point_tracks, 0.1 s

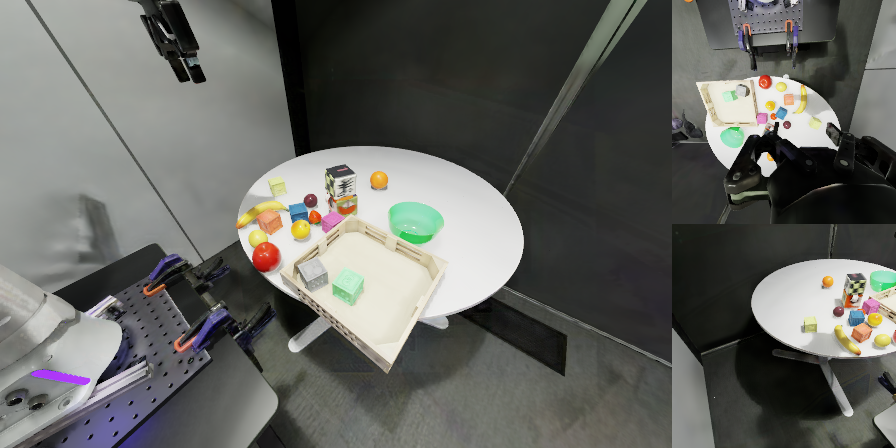R -284 -281 422, 12 73 67, -73 -39 56, 82. Camera 468, -2 -76 -65
0: (149.3, -6.8, 0.342)
1: (201.8, 82.1, 0.393)
2: (183.8, 81.2, 0.451)

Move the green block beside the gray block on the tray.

0: (186.8, 35.3, 0.346)
1: (228.1, 119.7, 0.393)
2: (216.0, 111.0, 0.459)
